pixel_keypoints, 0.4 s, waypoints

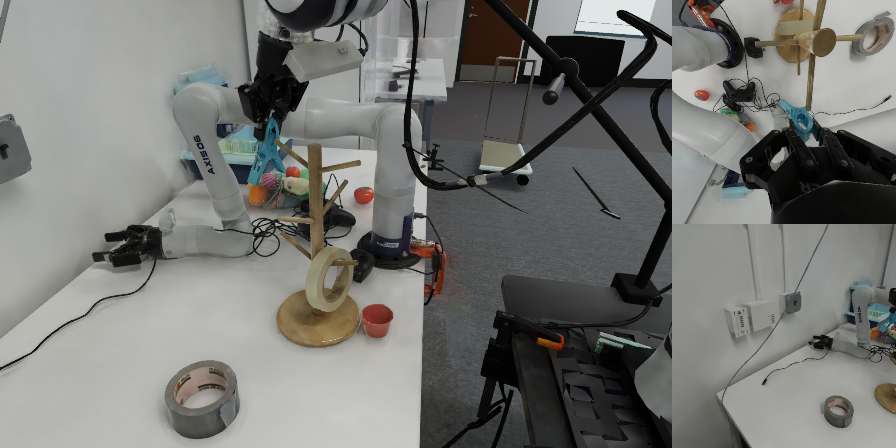R -117 -161 742, -25 72 65, -63 39 -68, 33. Camera 561, 0 -88 -48

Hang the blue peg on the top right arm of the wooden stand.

R442263484435360474425364504
